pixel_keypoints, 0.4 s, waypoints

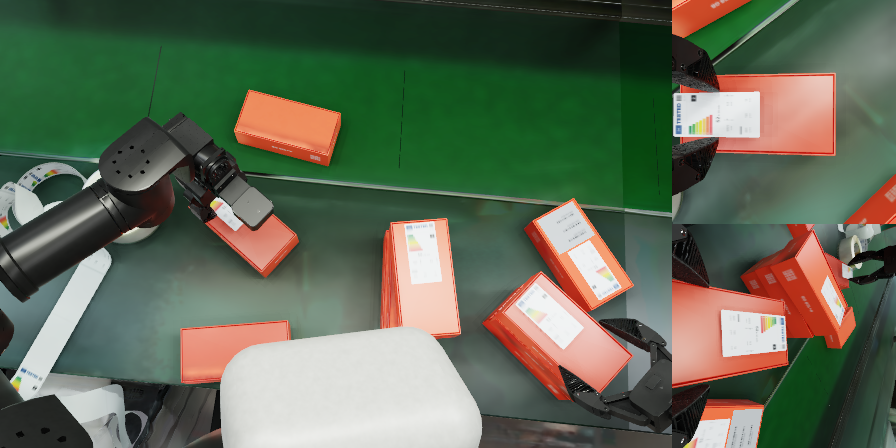R 365 179 957, -57 -40 72, 72 -67 20, 92. L -195 -37 1095, 0 28 96, -67 71 -21, 46. Camera 1126, 0 -28 -96

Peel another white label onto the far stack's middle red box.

R809745500713715500762635500 L378433507380485507401452505
